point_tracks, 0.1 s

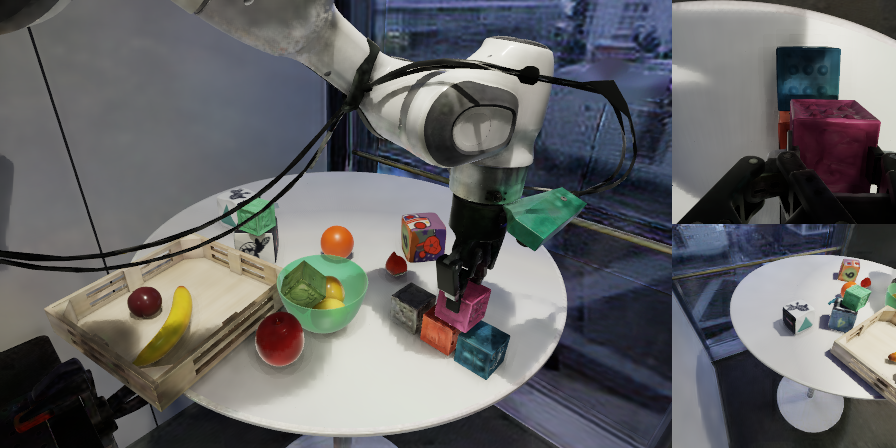R 186 108 607, -2 89 46, -73 30 -62, 45. Camera 494, 0 -88 -48
0: (476.4, 225.3, 0.552)
1: (473.9, 288.6, 0.628)
2: (450.0, 306.9, 0.587)

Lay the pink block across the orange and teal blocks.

0: (480.4, 235.2, 0.557)
1: (471.2, 300.8, 0.623)
2: (462.4, 308.7, 0.607)
